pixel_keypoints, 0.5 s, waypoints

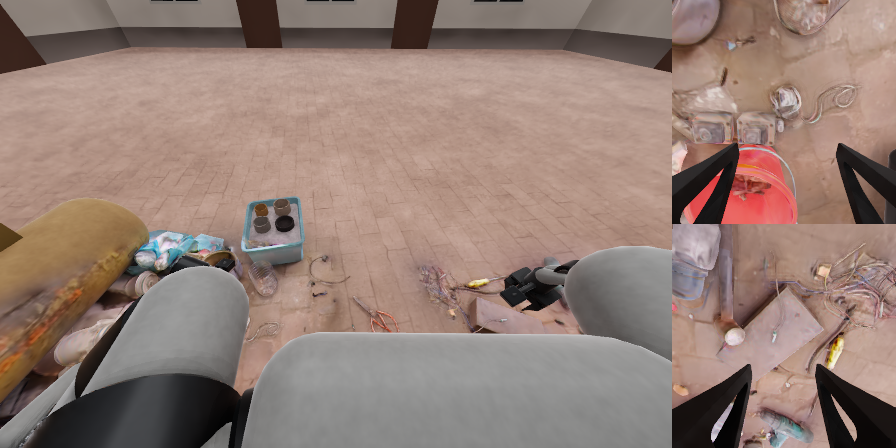R 550 230 656, 1 70 72, -37 -66 65, 55. L -358 251 691, 4 60 80, 98 14 -15, 83. Base. Camera 861, 0 -70 -71

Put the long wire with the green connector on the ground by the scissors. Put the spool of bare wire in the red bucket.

R680612634667649625651622609 L385623625412641612388633606 B500500500
